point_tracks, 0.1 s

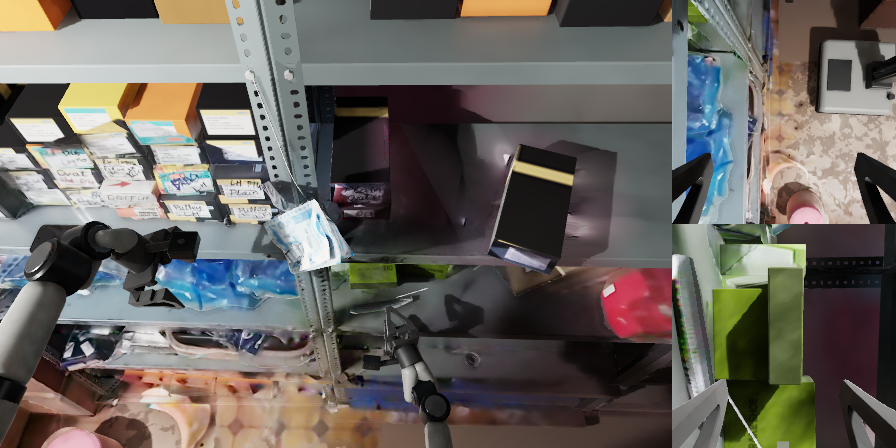R 132 232 1179, -35 -75 55, -3 -58 -81, 71. L -272 103 841, 48 52 71, -2 81 -58, 89. Base. Camera 816, -4 -58 -82
0: (410.2, 360.9, 1.112)
1: (388.0, 324.4, 1.215)
2: (390.0, 309.0, 1.142)
10: (130.1, 249.2, 0.756)
11: (176.3, 310.0, 0.809)
12: (189.3, 255.5, 0.873)
base: (0.000, 0.000, 0.000)

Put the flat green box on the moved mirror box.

0: (409.3, 359.1, 1.117)
1: (387.3, 323.0, 1.221)
2: (389.2, 307.5, 1.147)
10: (130.1, 249.2, 0.756)
11: (176.3, 310.0, 0.809)
12: (189.3, 255.6, 0.873)
